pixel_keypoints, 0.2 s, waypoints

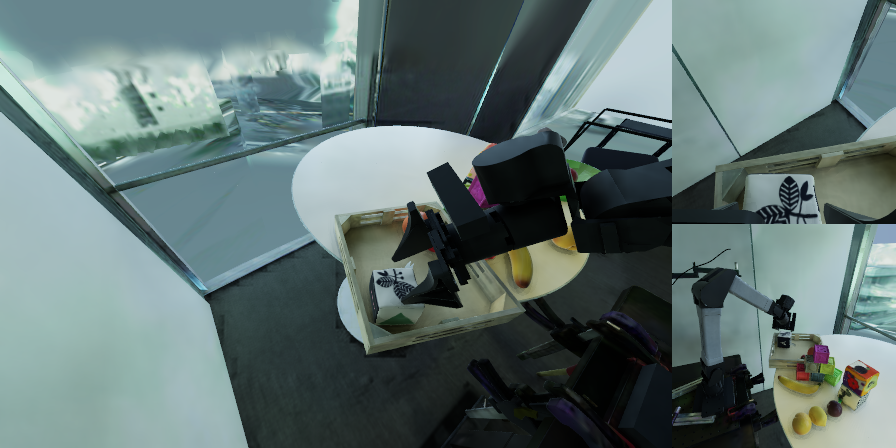R 112 89 347, -82 40 41, -1 -72 69, 74. Camera 423, 0 -69 -72

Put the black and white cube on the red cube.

R648549512576627512562550510
